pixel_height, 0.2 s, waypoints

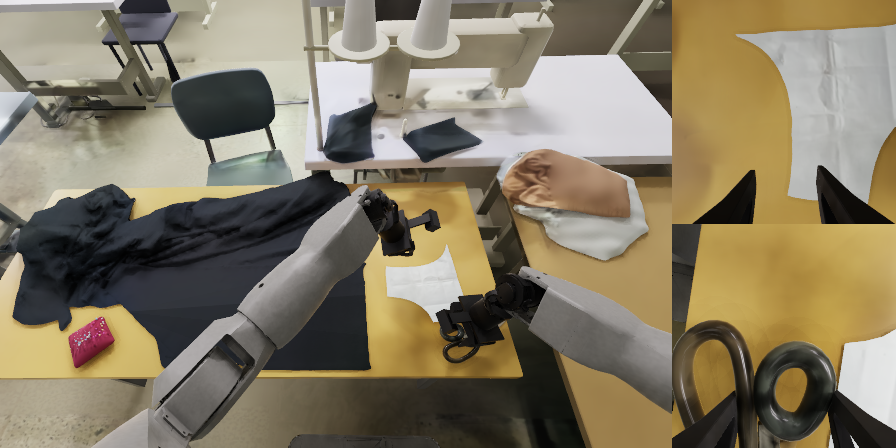R 262 787 217, -31 94 -10, -21 3 98, 53. L 158 728 412, 48 87 4, 5 2 -100, 37. Base. Head 0 58. Camera 834, -2 83 55, 100 3 0

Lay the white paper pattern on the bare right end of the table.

R451320047502488501459 L387245116500489496501 B500500501
